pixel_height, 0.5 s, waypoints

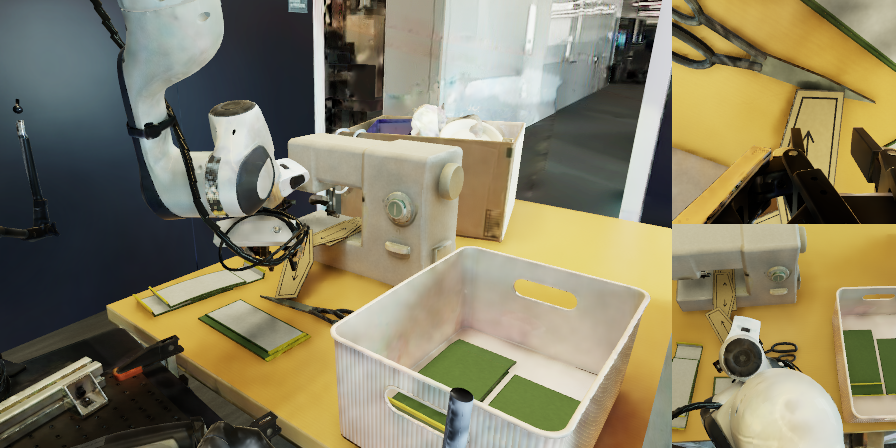R -104 399 896, 14 91 39, -98 9 16, 40. Camera 493, 0 33 94, 100 0 0

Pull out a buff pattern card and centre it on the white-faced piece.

R288252102507509489548
